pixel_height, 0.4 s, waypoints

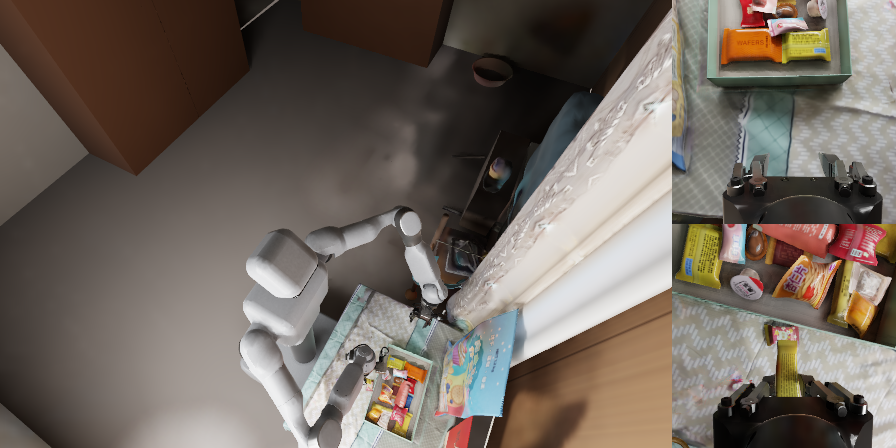R 118 1763 289, 2 100 -9, -13 -8 -99, 24. L 388 1728 528, -10 98 -17, -92 -2 40, 56. Camera 1858, 0 84 54, 100 0 0

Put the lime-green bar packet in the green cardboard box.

R370382107508467489498 L417325130500500500501
